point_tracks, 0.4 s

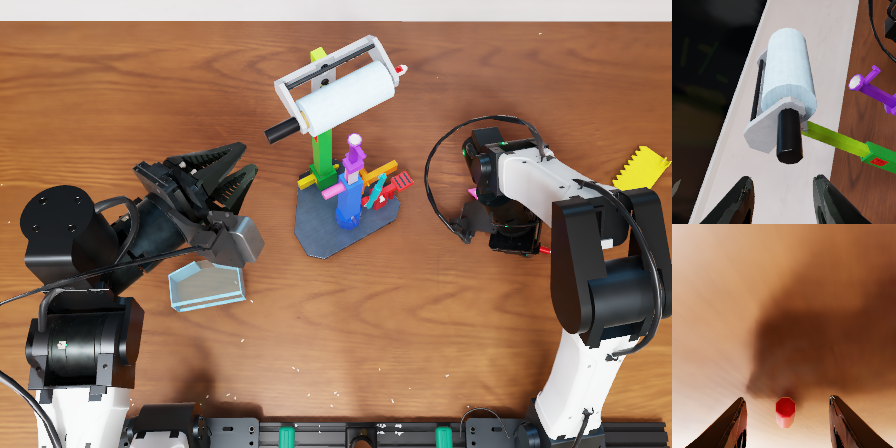R 319 30 933, 49 42 77, 29 -91 31, 37. L -100 -62 588, 69 -63 36, 25 67 70, 27. Camera 909, 0 -33 -94
0: (510.3, 210.9, 0.841)
1: (525.3, 258.3, 0.925)
2: (531.5, 226.8, 0.942)
10: (147.5, 237.3, 0.546)
11: (248.7, 180.7, 0.605)
12: (232.0, 146.8, 0.572)

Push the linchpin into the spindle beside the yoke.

0: (514.8, 212.1, 0.842)
1: (528.9, 259.7, 0.925)
2: (535.5, 228.9, 0.942)
10: (147.4, 237.1, 0.545)
11: (248.7, 180.4, 0.605)
12: (232.2, 146.8, 0.572)
